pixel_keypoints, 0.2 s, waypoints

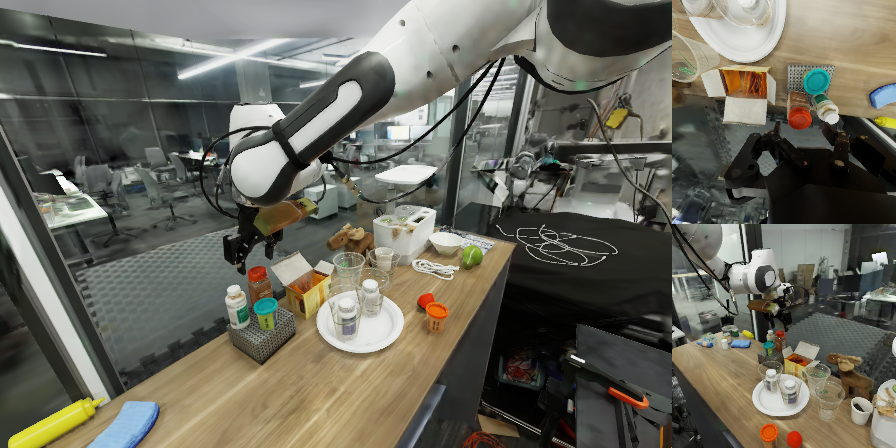R -185 93 610, -14 86 48, -57 33 -75, 69. Camera 488, -4 -93 -37

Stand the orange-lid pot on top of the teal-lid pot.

R444478476458538481427564470
